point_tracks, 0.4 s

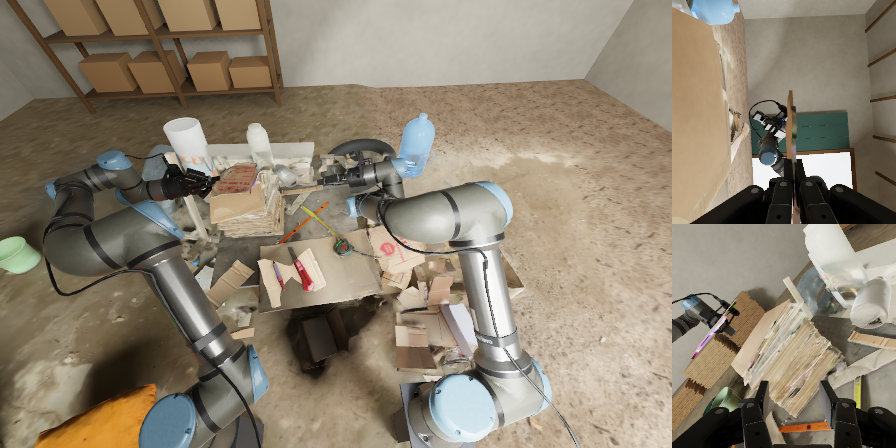R -54 -162 1055, -94 11 33, 32 -7 94, 51. L -427 -159 963, 97 -22 11, -5 -62 -79, 5. Camera 897, -2 -65 -76
0: (351.3, 178.0, 1.016)
1: (318.8, 182.2, 1.022)
2: (325.5, 183.6, 1.089)
10: (182.9, 186.6, 0.950)
11: (216.0, 177.3, 0.953)
12: (218.7, 182.4, 0.973)

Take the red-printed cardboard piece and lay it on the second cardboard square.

0: (348.5, 168.3, 1.106)
1: (322.3, 182.2, 1.135)
2: (327.3, 175.7, 1.191)
10: (162.7, 192.3, 0.963)
11: (195.5, 181.2, 0.974)
12: (198.1, 185.1, 0.990)
